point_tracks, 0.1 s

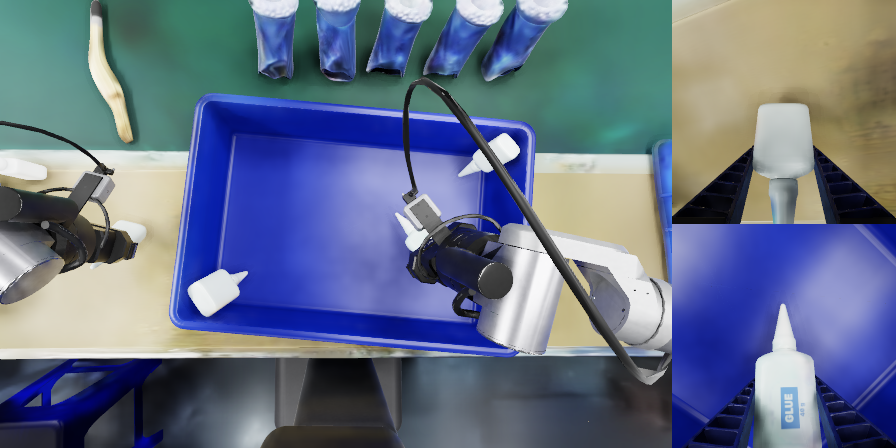R 165 37 624, -15 -13 98, 81 -59 4, 55. L -411 32 630, -13 0 99, 96 26 13, 56. Camera 700, 1 -6 -100
0: (456.9, 258.7, 0.507)
1: (408.6, 255.6, 0.623)
2: (440.4, 232.0, 0.626)
10: (77.8, 245.1, 0.511)
11: (138.9, 246.3, 0.635)
12: (96.6, 236.1, 0.625)

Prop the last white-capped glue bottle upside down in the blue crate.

0: (461.6, 262.5, 0.493)
1: (425.1, 257.4, 0.612)
2: (439.6, 246.5, 0.613)
10: (79.9, 259.5, 0.516)
11: (130.2, 245.8, 0.636)
12: (110.7, 242.4, 0.631)
